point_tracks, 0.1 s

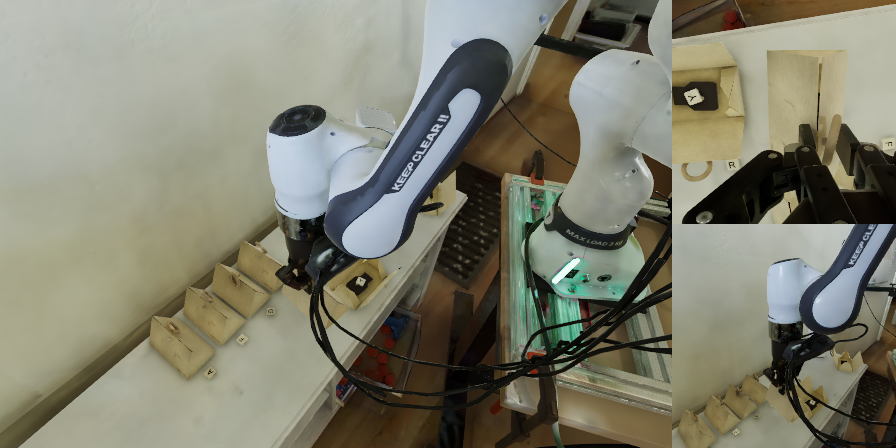R -43 110 696, 0 67 74, -72 51 -47, 23. Camera 764, 0 -66 -75
0: (309.3, 241.6, 0.607)
1: (321.4, 276.2, 0.706)
2: (304.0, 289.8, 0.686)

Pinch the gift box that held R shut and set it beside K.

0: (302.7, 218.3, 0.632)
1: (310.7, 257.3, 0.726)
2: (303.1, 263.5, 0.716)
